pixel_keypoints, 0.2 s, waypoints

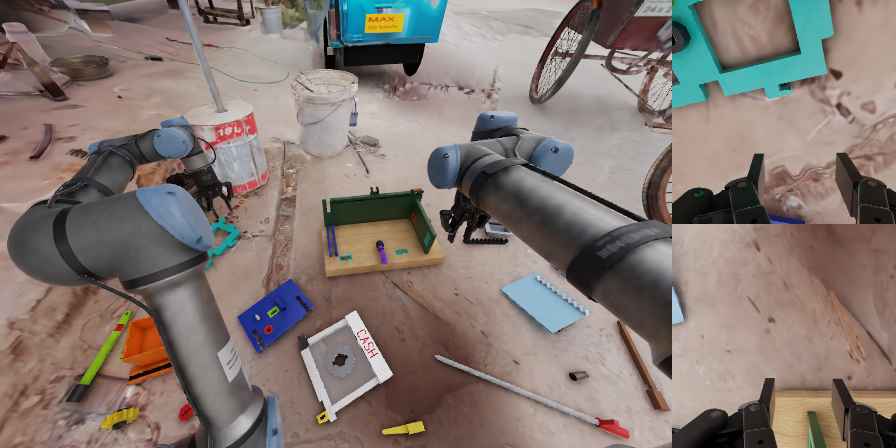R 347 38 662, 5 82 57, -99 10 -5, 41. L -412 -43 857, 22 83 51, 66 -51 55, 50. Camera 750, -3 -66 -75

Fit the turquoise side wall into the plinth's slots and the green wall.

R634464500633519500611522500 L350448519378484512363498519
